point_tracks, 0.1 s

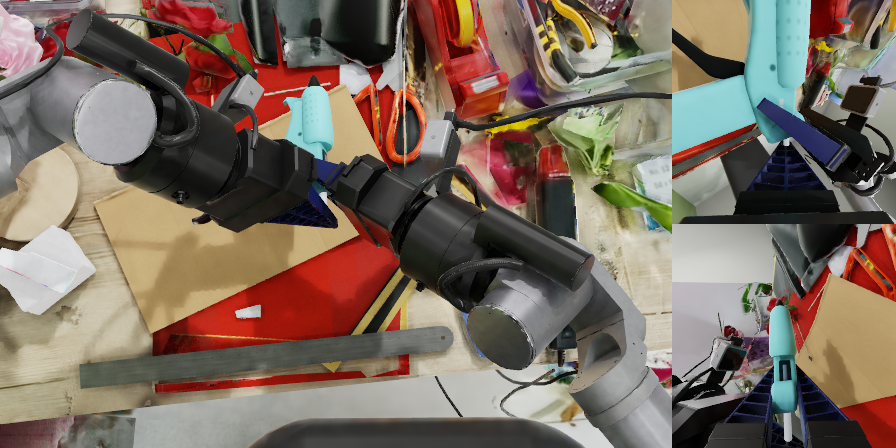R -34 -61 908, -71 -50 50, 32 41 86, 26. L -6 -5 882, 69 27 67, 72 -35 -60, 0. Camera 1009, 0 -16 -99
0: (388.8, 223.4, 0.849)
1: (294.6, 153.8, 0.888)
2: (310.4, 174.8, 0.928)
10: (238.0, 183.0, 0.801)
11: (337.0, 215.9, 0.876)
12: (322.5, 223.0, 0.888)

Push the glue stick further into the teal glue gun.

0: (388.7, 223.4, 0.848)
1: (298.3, 158.6, 0.897)
2: (307.0, 170.2, 0.919)
10: (238.2, 181.3, 0.801)
11: (337.3, 213.9, 0.876)
12: (322.9, 220.9, 0.888)
